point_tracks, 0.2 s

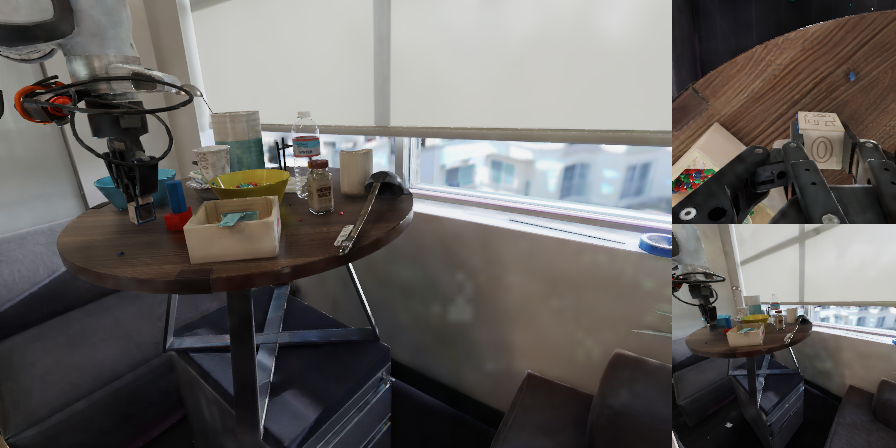R -307 -22 557, 4 93 35, -77 -19 61, 30. Camera 240, -5 -93 -36
0: (121.3, 131.8, 0.515)
1: (148.1, 212.7, 0.542)
2: (134.3, 207.4, 0.573)

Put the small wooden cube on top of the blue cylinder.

0: (123.1, 128.7, 0.520)
1: (145.2, 207.5, 0.556)
2: (139.6, 205.4, 0.568)
